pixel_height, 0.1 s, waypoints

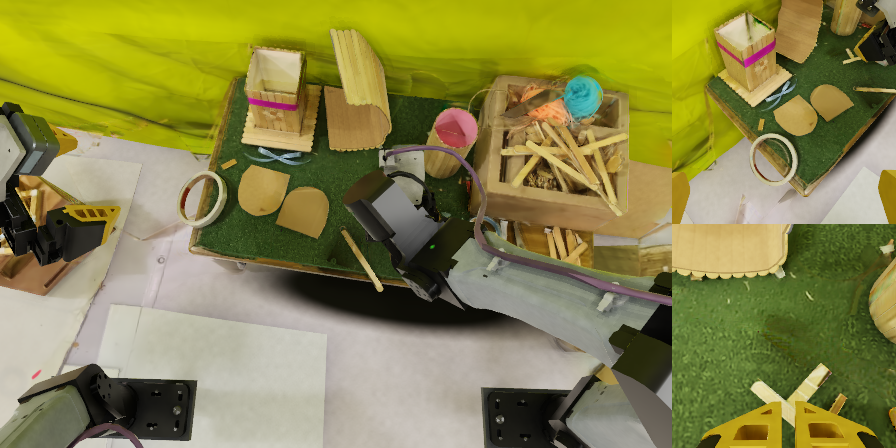R 68 673 246, -5 75 66, 100 2 6, 2. L -277 463 195, 65 59 48, 59 -1 -80, 93. Camera 710, -2 96 29, 100 2 0

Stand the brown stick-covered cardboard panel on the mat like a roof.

R388161066541511520499 L087178247500500500501
